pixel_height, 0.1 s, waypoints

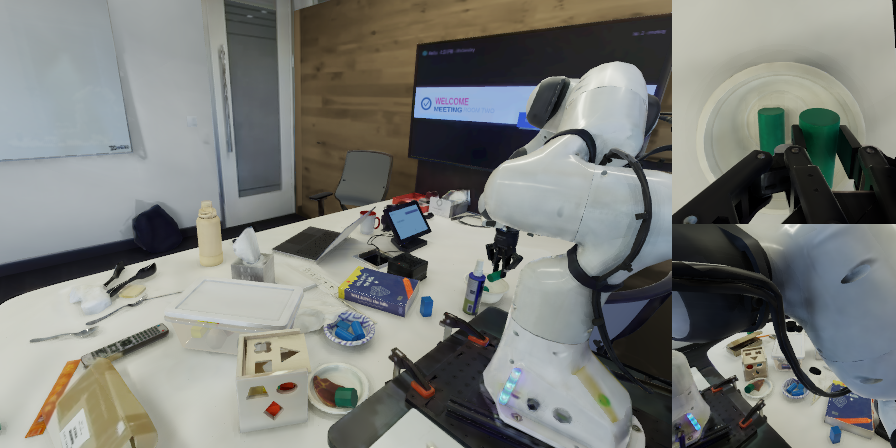R 594 553 1063, 2 100 -1, 41 -2 -91, 28. Camera 659, 1 34 94, 100 -3 0

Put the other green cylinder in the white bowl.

R496274096501497503472
